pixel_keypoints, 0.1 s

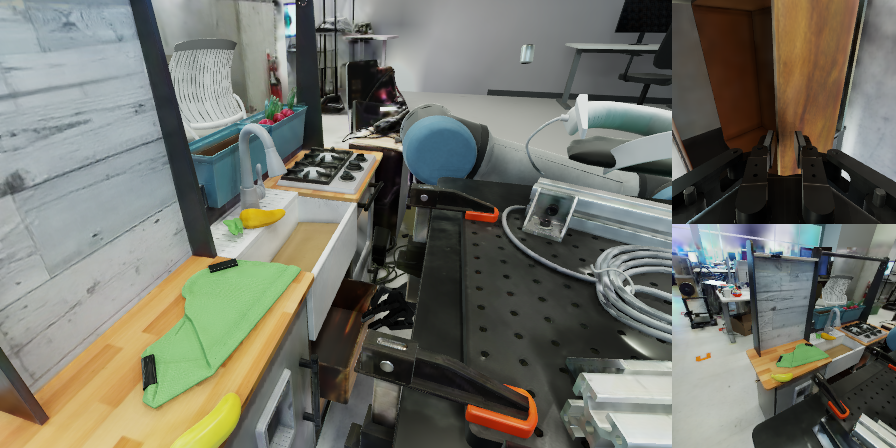R 87 234 870, -78 54 30, 61 77 19, 21. Camera 752, 0 -87 -49

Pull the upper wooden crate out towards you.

R578607499529630497543655501
